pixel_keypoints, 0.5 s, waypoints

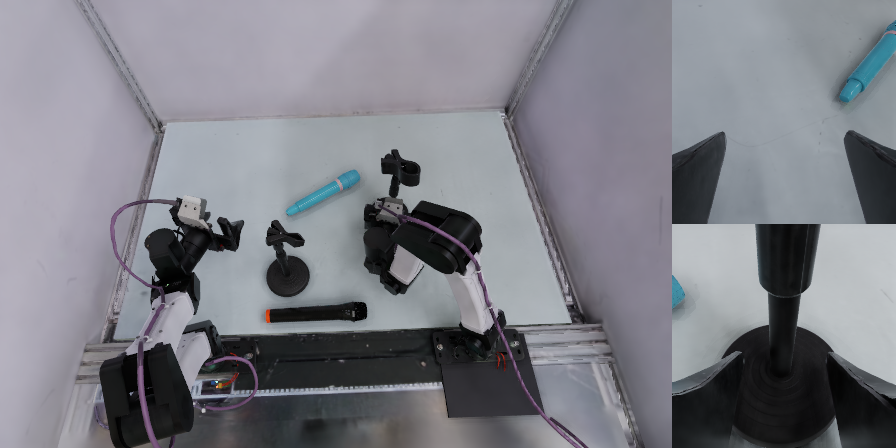R 147 -37 1038, 28 -81 51, 96 21 -18, 63. L -272 -13 931, 32 -74 60, 95 22 -23, 86. Camera 937, -1 -49 -87

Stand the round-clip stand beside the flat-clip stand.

R546533503546474499561478507 L342532421403503388375460409
